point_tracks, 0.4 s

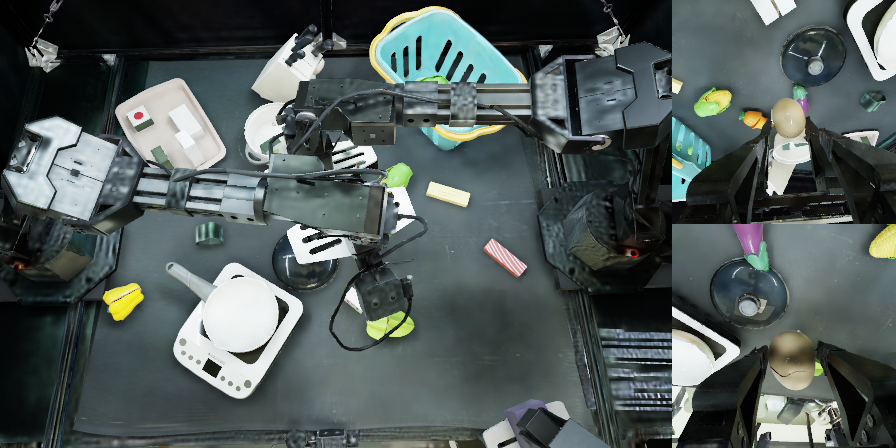R -11 -18 722, 8 51 86, 95 -30 9, 41. L 6 0 656, -11 10 99, -92 36 -14, 49. Camera 806, -1 -36 -93
0: (320.7, 164.3, 0.619)
1: (309.7, 218.6, 0.719)
2: (347.9, 206.5, 0.725)
10: (352.9, 214.3, 0.537)
11: (317.2, 233.4, 0.651)
12: (363.0, 215.4, 0.660)

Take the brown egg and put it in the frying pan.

0: (320.5, 163.3, 0.613)
1: (321.4, 214.0, 0.716)
2: (333.9, 210.1, 0.718)
10: (351.0, 210.7, 0.532)
11: (315.5, 231.0, 0.646)
12: (362.5, 212.1, 0.655)
